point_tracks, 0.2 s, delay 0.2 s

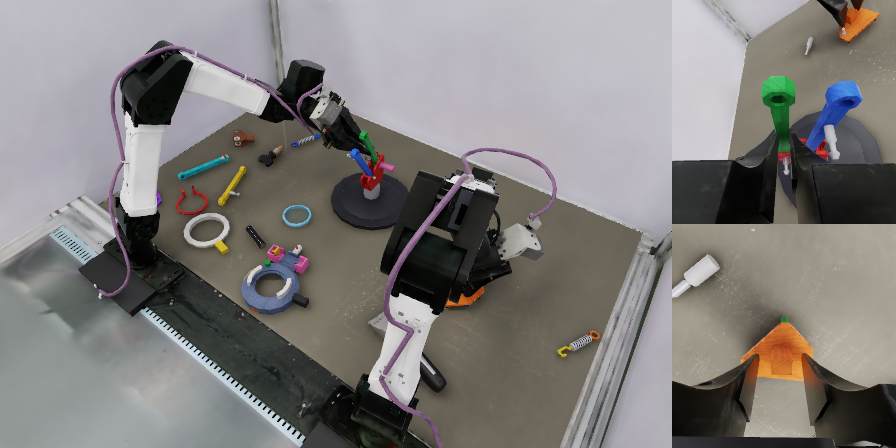R 263 114 883, 45 64 62, -4 71 -70, 45. L 68 -167 975, 85 49 -20, -51 85 -10, 11. Camera 776, -1 -68 -73
0: (451.5, 244.5, 0.808)
1: (465.9, 268.7, 0.906)
2: (471.6, 295.0, 0.860)
10: (321.0, 123.3, 0.999)
11: (363.6, 153.5, 0.973)
12: (370.8, 141.7, 0.976)

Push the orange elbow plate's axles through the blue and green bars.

0: (450.6, 246.6, 0.809)
1: (464.2, 270.6, 0.908)
2: (470.3, 296.9, 0.862)
10: (321.0, 123.3, 0.999)
11: (364.9, 151.3, 0.974)
12: (369.5, 143.7, 0.976)
